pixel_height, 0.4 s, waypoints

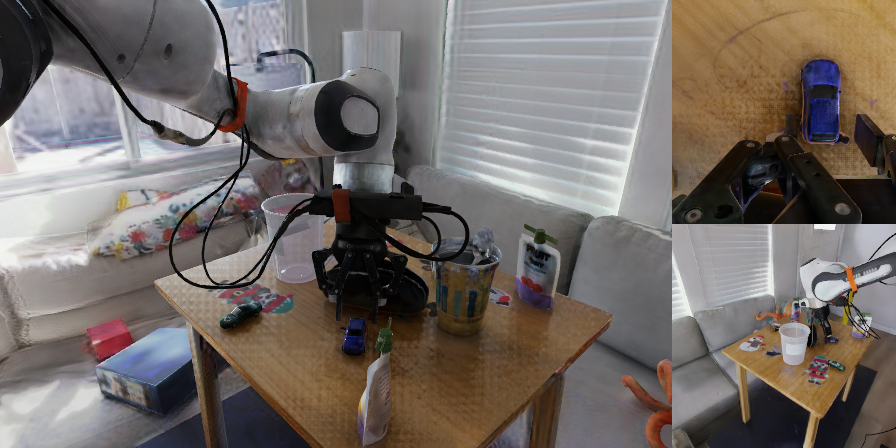R 25 378 569, -6 94 -35, -99 -1 13, 49. Camera 411, -1 38 93, 100 2 0

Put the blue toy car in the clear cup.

R355323020501501499501
